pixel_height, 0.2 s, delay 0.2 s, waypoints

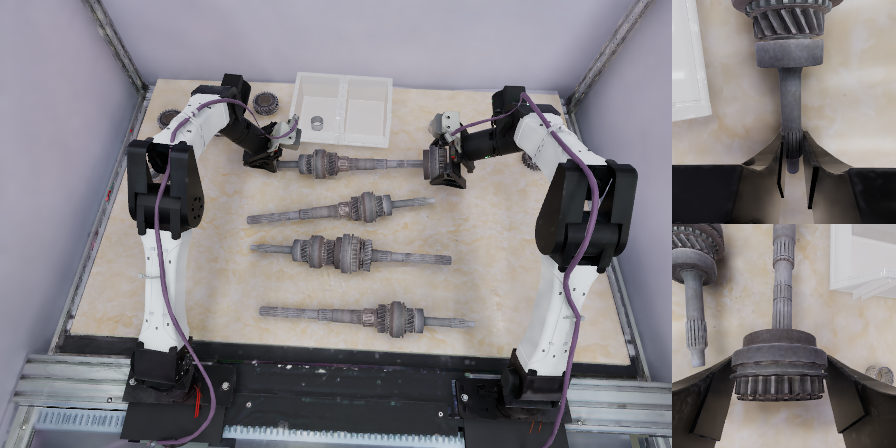R 221 758 547, -81 57 16, 5 -21 98, 84. L -145 820 590, 61 79 2, -9 10 -99, 17. Camera 840, 0 89 46, 100 0 0

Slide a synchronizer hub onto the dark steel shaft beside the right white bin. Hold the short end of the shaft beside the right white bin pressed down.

R419162077491505508481 L275167011498500503483
